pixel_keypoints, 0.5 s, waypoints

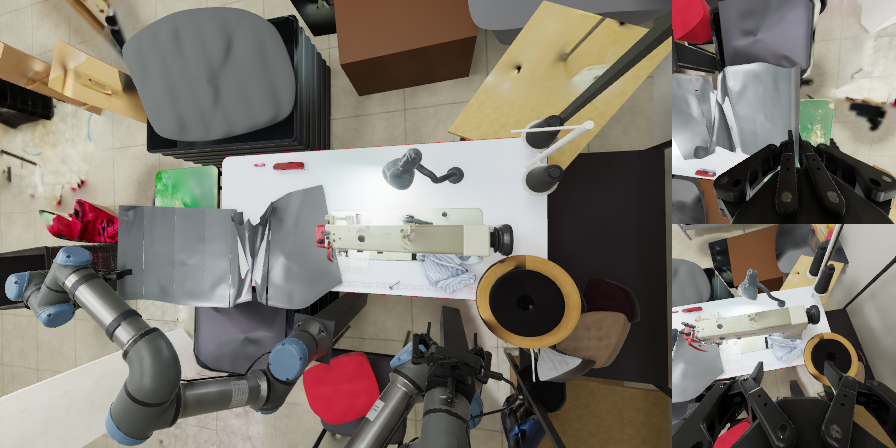R 249 229 718, 33 -46 82, 94 16 -29, 87. L -747 173 1194, 42 1 91, -91 0 42, 5. Camera 1175, -29 -1 -96

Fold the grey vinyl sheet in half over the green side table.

R612727500588648501643668499 L248579472283572475286573479
